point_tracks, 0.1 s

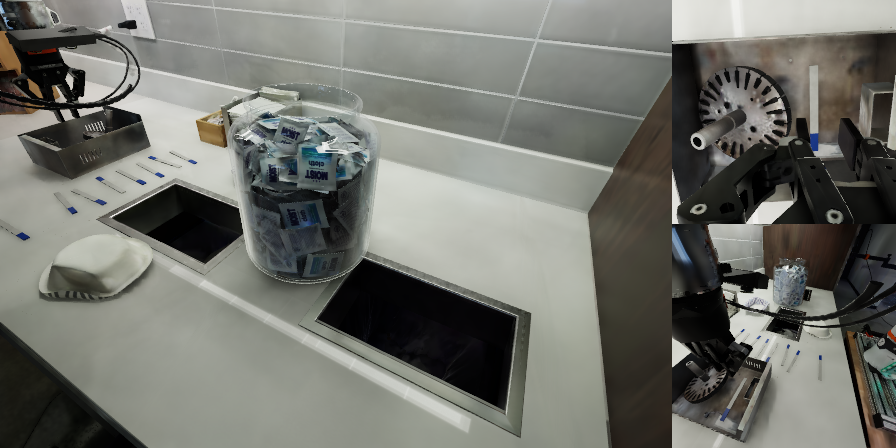R -619 -252 757, -2 80 60, -52 50 -69, 28. Camera 395, 3 -79 -61
0: (39.9, 56.7, 0.686)
1: (78.2, 111.5, 0.774)
2: (55.4, 117.3, 0.741)

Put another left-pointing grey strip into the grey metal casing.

0: (43.3, 69.5, 0.628)
1: (83.8, 127.0, 0.717)
2: (59.4, 133.8, 0.684)
